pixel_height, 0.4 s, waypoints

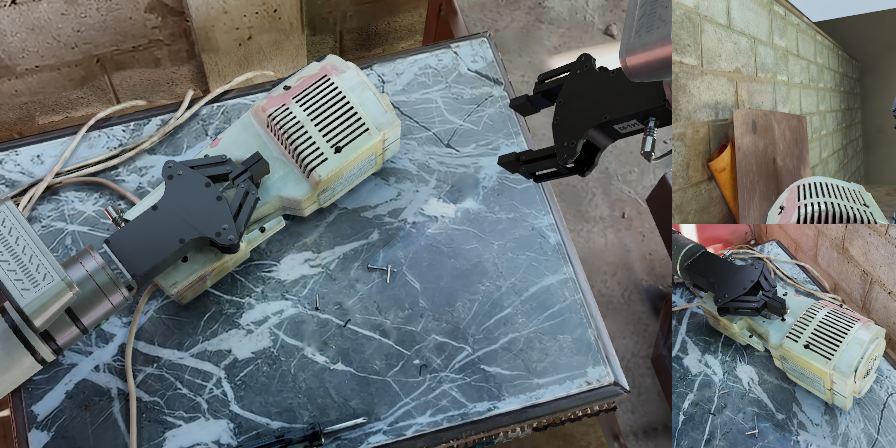R 143 638 333, -59 79 15, 24 -1 97, 45. L -65 699 334, 77 1 64, 64 3 -77, 3. Camera 790, 0 93 38, 100 0 0

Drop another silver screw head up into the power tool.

R524133152500500500501 L258169083500500500497
